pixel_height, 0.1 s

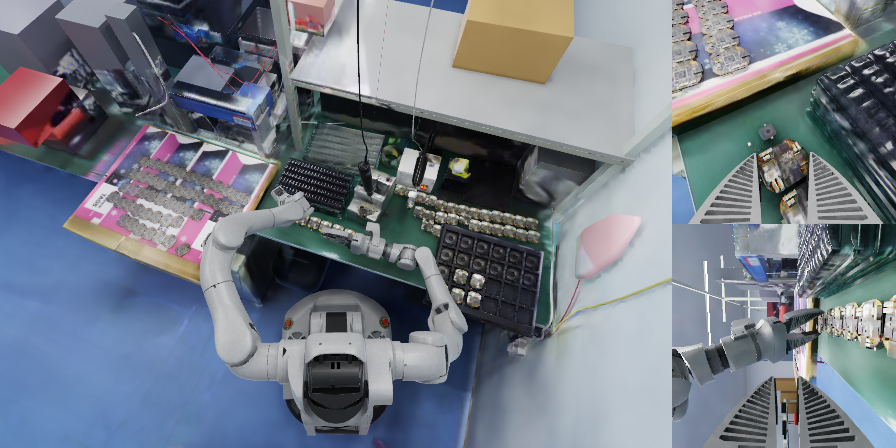R -50 1288 625, -95 1 30, 1 100 1, 24. L -249 1372 767, -35 85 39, 75 0 66, 56. Camera 1406, 0 89 46, 100 1 0

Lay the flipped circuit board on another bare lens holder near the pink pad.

R325233118500500500501 L281213028500501500495
